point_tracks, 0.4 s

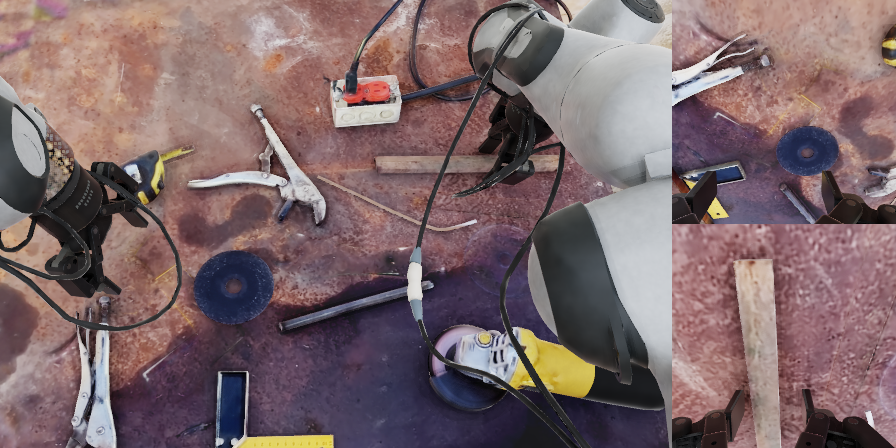R 230 -91 1120, -30 45 84, 0 88 -47, 52. L -249 41 898, 30 51 81, 24 -86 46, 88. Camera 968, 0 -46 -89
0: (530.4, 118.3, 1.019)
1: (486.3, 143.9, 1.137)
2: (491.1, 184.4, 1.103)
10: (70.8, 205.4, 0.801)
11: (145.1, 220.2, 0.922)
12: (112.5, 298.7, 0.873)

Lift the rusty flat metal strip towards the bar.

0: (530.1, 116.2, 1.021)
1: (485.8, 141.5, 1.139)
2: (490.9, 182.1, 1.105)
10: (70.8, 205.5, 0.801)
11: (145.2, 219.8, 0.922)
12: (112.4, 298.9, 0.873)
